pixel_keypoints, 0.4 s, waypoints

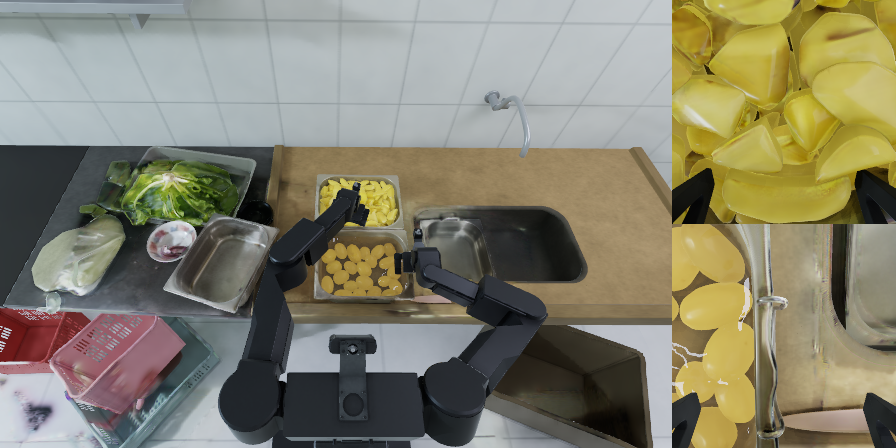R 260 143 1195, 0 28 96, 100 0 0, 100. L 49 -16 1315, 5 39 92, 95 27 -17, 89. Camera 1352, 1 -56 -83

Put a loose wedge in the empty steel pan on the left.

R585554500560564500593564500 L514473501526501501501490500
